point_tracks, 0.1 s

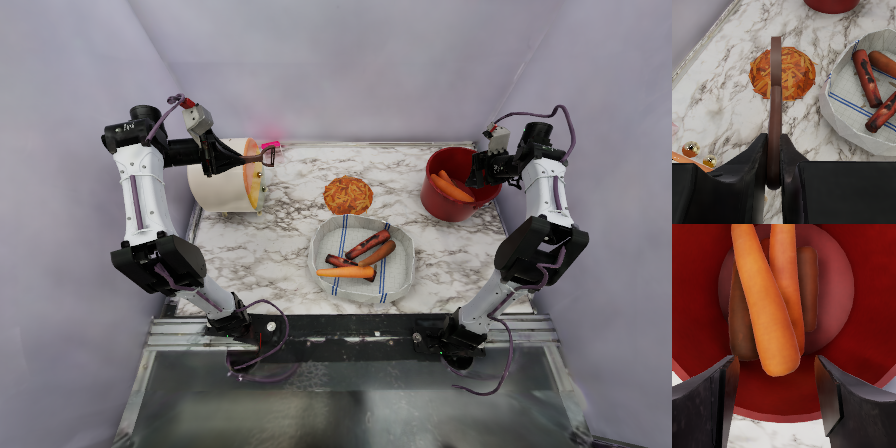R 445 -142 843, -22 -16 96, 95 -27 17, 58. L -240 -164 666, 87 -22 43, 42 80 -43, 10. Camera 853, 0 -49 -87
0: (509.0, 179.1, 0.727)
1: (466.4, 182.1, 0.836)
2: (487.5, 176.1, 0.849)
10: (186.0, 164.3, 0.614)
11: (241.3, 162.3, 0.660)
12: (238.2, 154.0, 0.673)

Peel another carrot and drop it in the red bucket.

0: (495.4, 183.8, 0.712)
1: (455.7, 186.1, 0.825)
2: (478.9, 183.0, 0.834)
10: (186.0, 164.3, 0.614)
11: (240.8, 161.0, 0.662)
12: (238.7, 155.5, 0.671)
